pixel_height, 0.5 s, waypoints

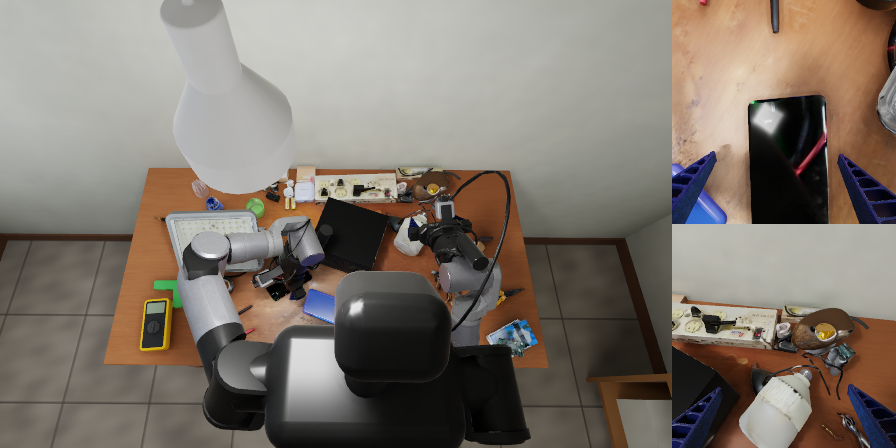R 272 998 454, -12 56 82, 99 -1 16, 103. L -164 1196 308, -35 91 -20, -50 0 87, 103. Camera 1233, 0 92 40, 100 0 0

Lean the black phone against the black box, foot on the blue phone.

L281283029499494500501
